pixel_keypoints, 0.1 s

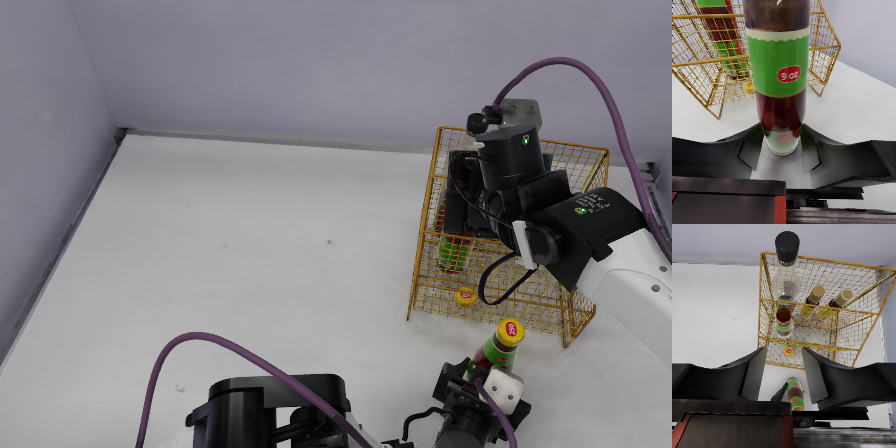R 193 -20 699, 5 -28 96, 100 4 -4, 57. L 218 217 764, 49 -67 56, 87 39 -30, 54. Camera 777, 0 -64 -77

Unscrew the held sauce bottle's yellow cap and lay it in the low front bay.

R676554440627515459692529447 L618835501659731511637716494
